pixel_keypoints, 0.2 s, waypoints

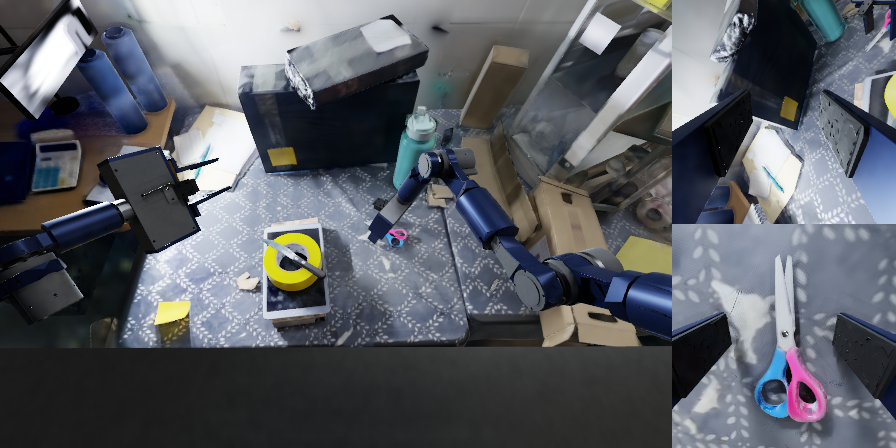R 127 12 886, -16 41 90, 63 -65 42, 79. L -232 -93 619, 52 -42 75, 32 91 28, 49. Base. Head 0 57. Camera 776, 0 -54 -84

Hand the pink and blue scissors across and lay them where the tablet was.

R566479493538527491559488497 L324462499390456500373400497 B500500501 E500499
